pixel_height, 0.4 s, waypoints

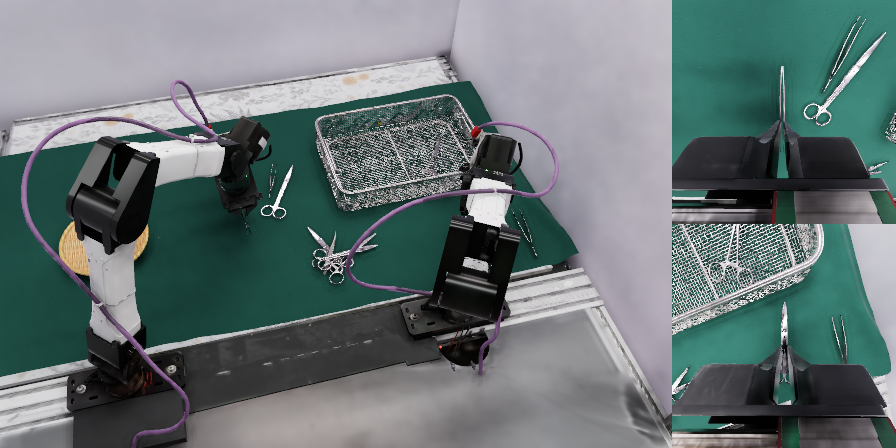R 282 952 795, 9 75 65, 99 -3 -11, 10. L -197 969 806, -11 88 45, 94 -5 33, 6. Camera 1008, 0 78 62, 100 0 0

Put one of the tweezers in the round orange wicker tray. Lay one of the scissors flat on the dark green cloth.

R475196088504499500490 L236199066507501495494
